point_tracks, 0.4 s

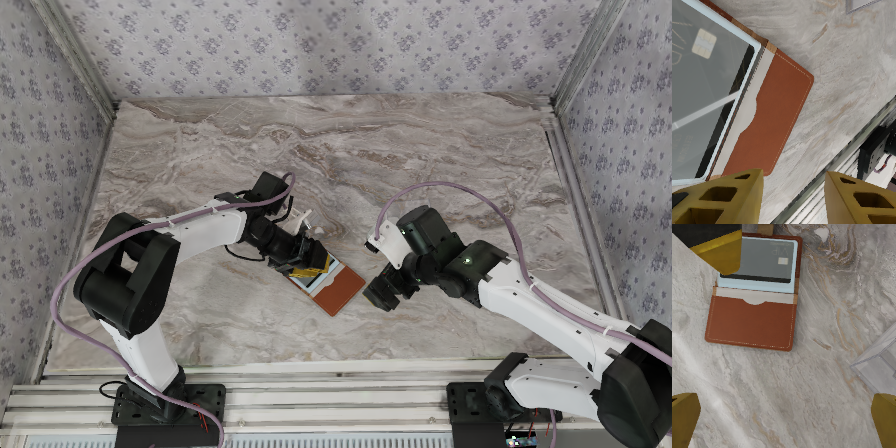R 93 85 918, -45 11 88, 60 -70 39, 90. L -35 91 981, 70 50 51, 68 -26 -68, 29. Camera 970, -1 -50 -87
0: (426.3, 268.1, 0.812)
1: (369.4, 292.6, 0.897)
2: (402.7, 249.0, 0.940)
10: (271.8, 240.4, 0.920)
11: (326.7, 267.3, 0.965)
12: (310.4, 272.3, 0.998)

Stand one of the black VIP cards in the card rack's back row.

0: (386.0, 262.6, 0.870)
1: (336.3, 284.0, 0.958)
2: (371.8, 244.9, 0.999)
10: (234.8, 222.2, 0.957)
11: (288.9, 247.6, 1.006)
12: (274.4, 252.4, 1.039)
